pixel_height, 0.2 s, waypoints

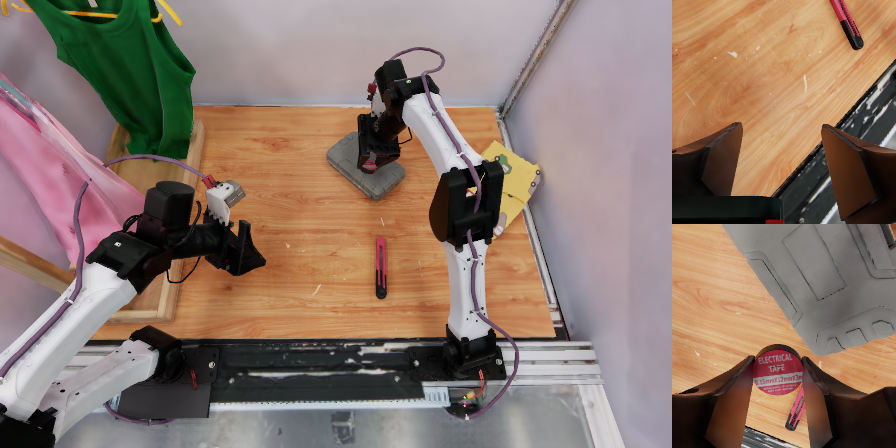R 90 724 552, -32 93 20, 95 29 14, 41. L -162 683 295, 67 63 40, 72 -39 -58, 70. Camera 844, 1 88 47, 100 -2 0

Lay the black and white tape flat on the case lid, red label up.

R372156108522491479489 L250252161500500500501
